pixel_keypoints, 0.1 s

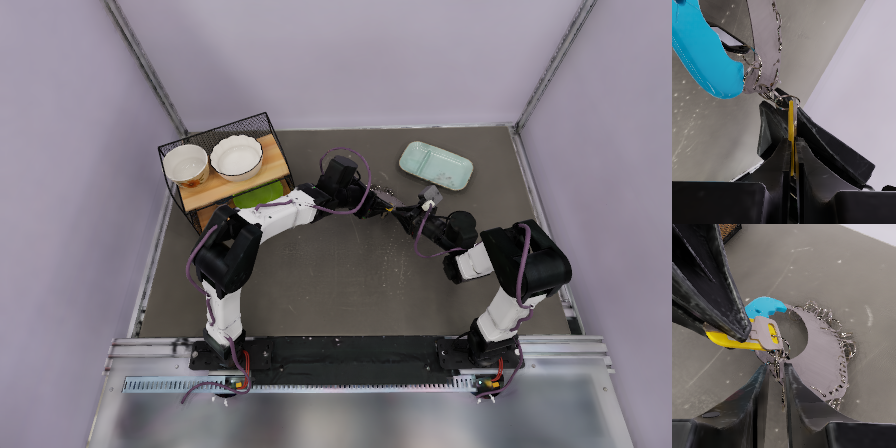R 168 -35 996, -71 -58 41, 71 -63 33, 12. L 131 -48 969, 72 -3 69, 42 -78 -46, 4. Camera 960, -3 -49 -87

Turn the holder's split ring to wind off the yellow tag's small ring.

R597521500557488499566474502 L517472506550470507547477503
